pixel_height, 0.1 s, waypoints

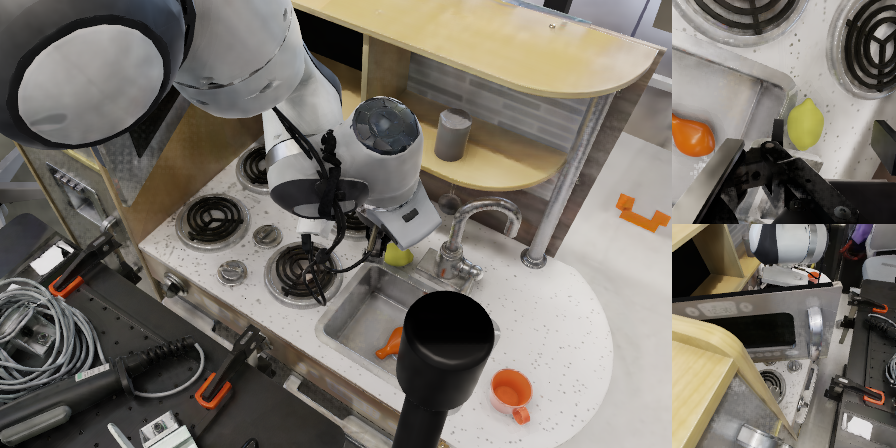R 69 713 569, 4 94 34, 18 -34 92, 67. Camera 812, 0 77 63, 100 0 0

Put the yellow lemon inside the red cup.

R383237071502502503501
